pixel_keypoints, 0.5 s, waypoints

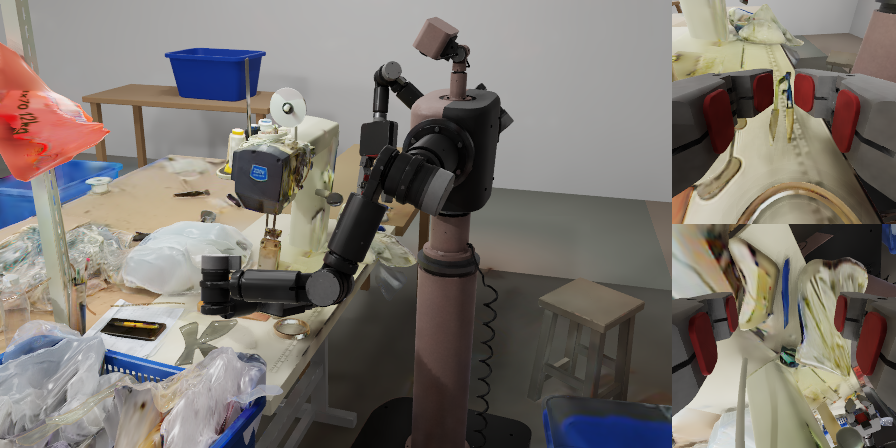R 129 -80 2371, -7 100 -3, 60 1 -80, 106. L -61 177 1831, 45 0 89, 87 20 -44, 19. Camera 847, 0 -94 -34

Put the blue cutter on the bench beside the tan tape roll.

R539423501532476488541476514 L451626458470617469458615463
